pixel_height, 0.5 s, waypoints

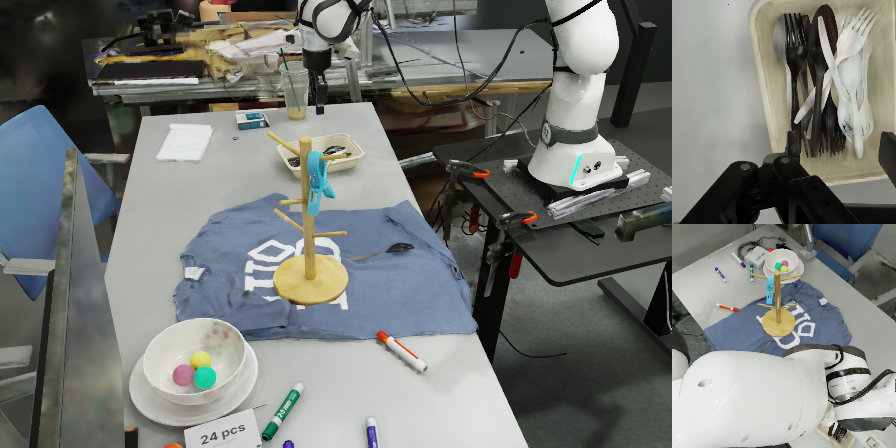R -51 716 1546, 0 100 0, 22 0 -98, 55. Camera 892, 0 58 81, 100 0 0

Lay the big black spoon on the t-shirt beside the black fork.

R316107173500499499499
